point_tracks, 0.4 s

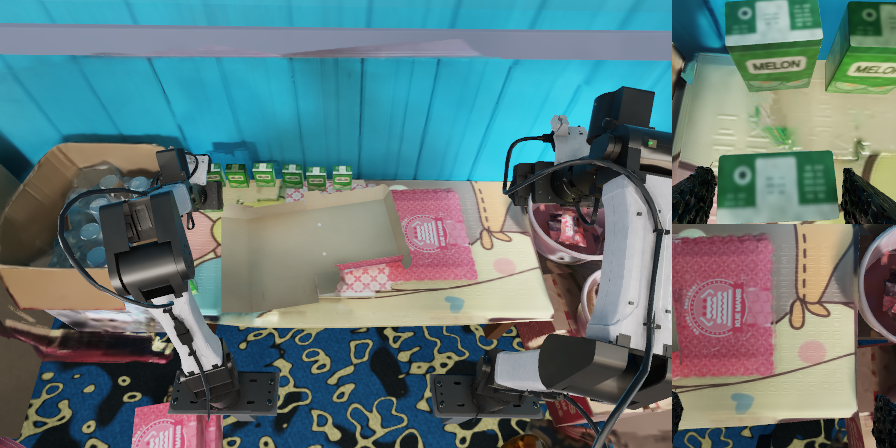R 356 -54 683, 1 9 100, 100 4 -1, 94. L -327 -75 988, -2 -12 99, 100 0 2, 64. Camera 854, 1 -55 -83
0: (582.0, 178.9, 0.564)
1: (506.7, 191.7, 0.684)
2: (572.1, 194.0, 0.683)
10: (190.3, 196.6, 0.869)
11: (223.4, 194.5, 0.989)
12: (190.0, 194.5, 0.987)

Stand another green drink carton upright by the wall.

0: (582.0, 178.9, 0.563)
1: (506.6, 191.7, 0.683)
2: (572.1, 194.0, 0.682)
10: (190.4, 196.6, 0.869)
11: (219.2, 194.4, 0.989)
12: (194.4, 194.5, 0.987)
